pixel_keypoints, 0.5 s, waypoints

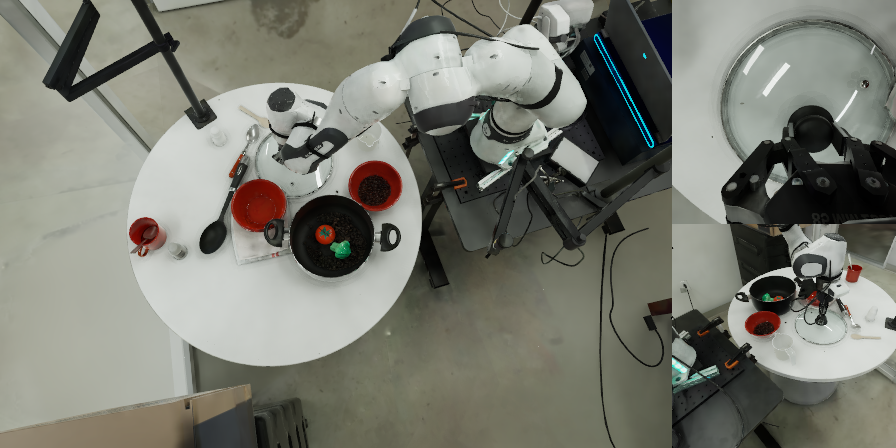R -133 -210 1497, 1 27 96, -67 72 -20, 47. Camera 1430, 0 -27 -96

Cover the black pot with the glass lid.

R460360497467381495461391500
